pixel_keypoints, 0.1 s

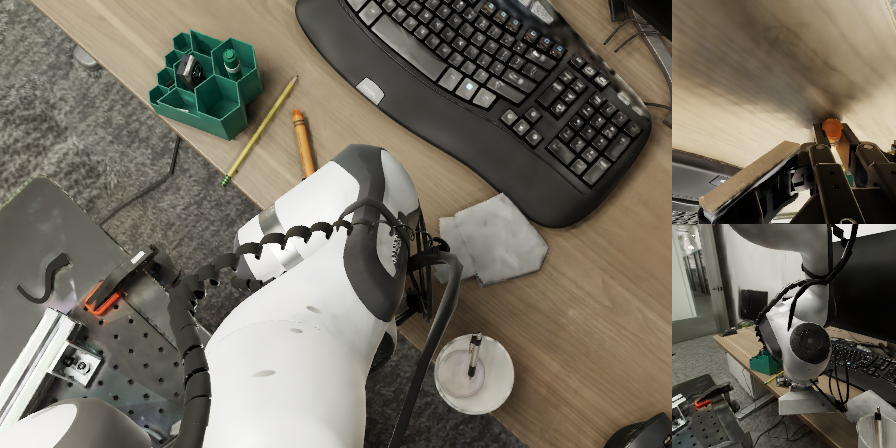R -29 -46 1061, -14 -48 86, -98 21 -5, 14. Camera 1052, 0 -18 -98

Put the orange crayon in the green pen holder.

R483482434483429448466436449
